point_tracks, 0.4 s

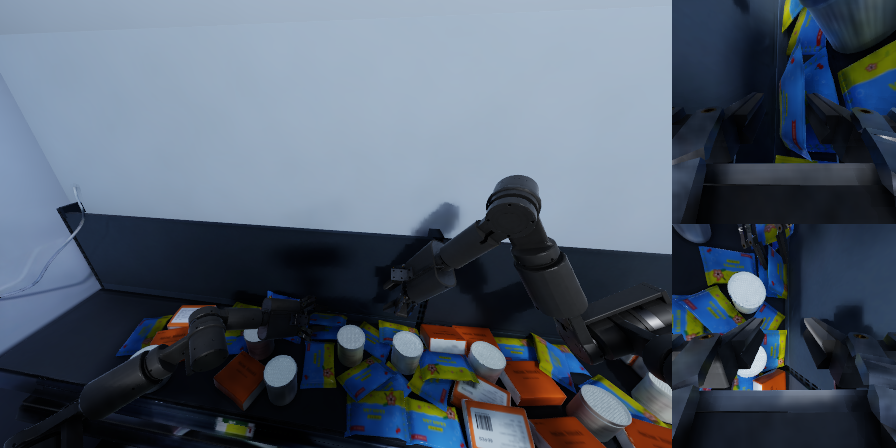R 135 185 578, -33 57 75, 13 -76 64, 45. L -45 289 705, 66 28 70, -10 95 -28, 45. Base. Camera 629, 1 -90 -44
0: (417.5, 278.6, 0.488)
1: (389.4, 310.0, 0.557)
2: (389.0, 285.3, 0.598)
10: (290.4, 318.0, 0.621)
11: (320.2, 329.0, 0.696)
12: (322.6, 306.4, 0.714)
base: (0.000, 0.000, 0.000)

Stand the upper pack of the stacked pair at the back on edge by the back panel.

0: (417.5, 278.6, 0.487)
1: (389.4, 310.1, 0.557)
2: (389.0, 285.2, 0.598)
10: (290.9, 316.3, 0.624)
11: (320.5, 327.2, 0.699)
12: (322.9, 305.1, 0.717)
